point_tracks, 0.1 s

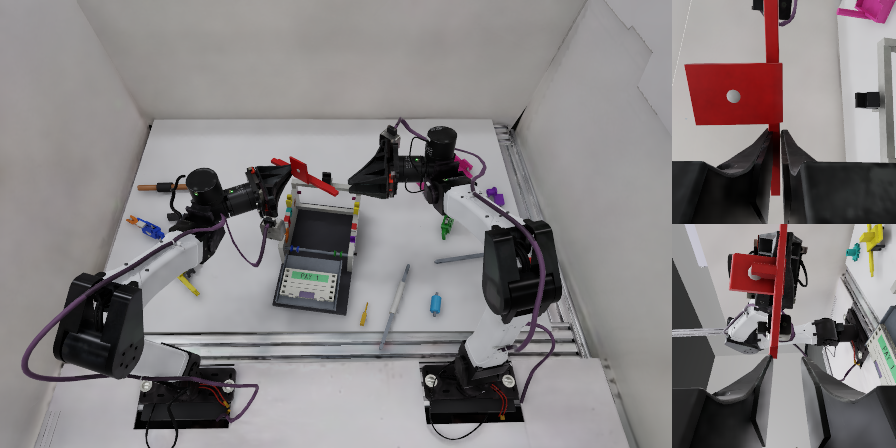R 38 -85 841, -100 -1 7, 5 51 86, 22. L -99 -111 860, 92 -32 23, 4 65 76, 8. Camera 946, 0 -53 -85
0: (412.9, 182.8, 0.833)
1: (354.3, 176.6, 0.823)
2: (354.6, 188.7, 0.859)
10: (233.8, 188.9, 0.833)
11: (289.9, 176.6, 0.871)
12: (288.2, 166.8, 0.849)

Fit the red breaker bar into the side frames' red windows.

0: (424.4, 189.4, 0.829)
1: (365.4, 181.0, 0.826)
2: (366.4, 188.7, 0.867)
10: (236.8, 171.3, 0.815)
11: (292.9, 159.9, 0.860)
12: (292.0, 151.8, 0.846)
